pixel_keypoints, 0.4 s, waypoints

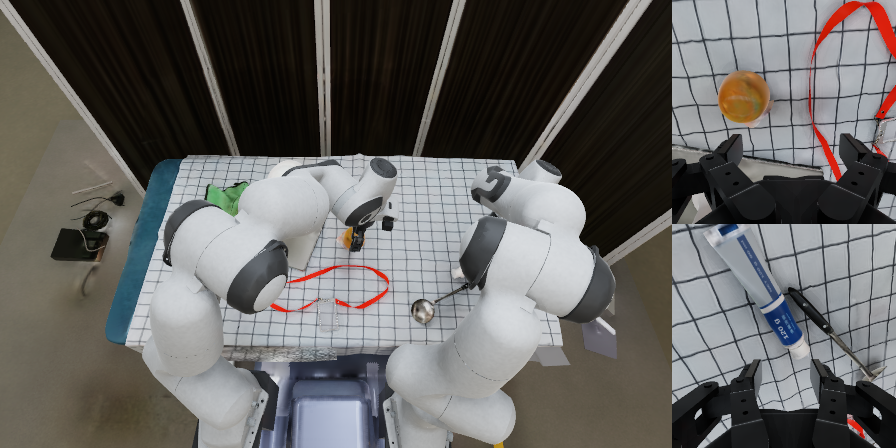R 433 74 1187, -26 64 72, -24 68 -70, 44. L 54 39 1188, -18 52 83, -8 84 -54, 85. Camera 1184, 0 -50 -86

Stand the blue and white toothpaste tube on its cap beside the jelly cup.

R671506512642526511647554507 L508496424500556429503504435
